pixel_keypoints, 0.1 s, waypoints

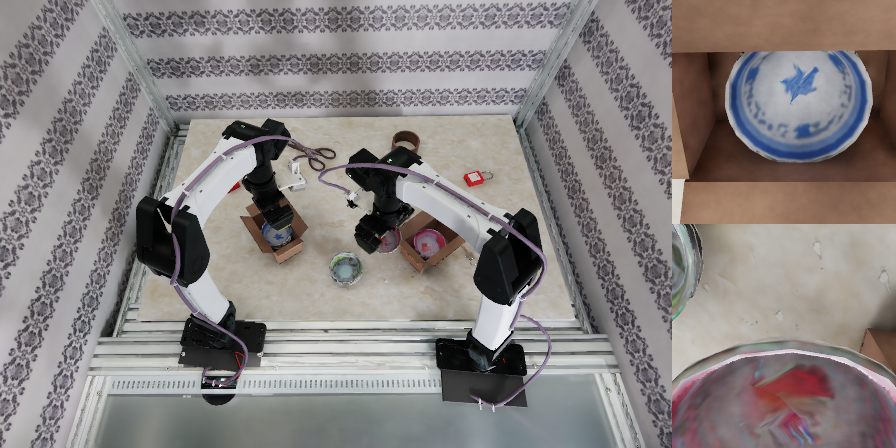R 110 25 871, 3 50 86, 70 -63 34, 79. L -161 -36 908, 1 51 86, 56 71 -42, 92. Camera 925, -2 -50 -87

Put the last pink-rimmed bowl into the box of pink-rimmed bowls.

R581461492561522495583486492 L426434500447505498423454502
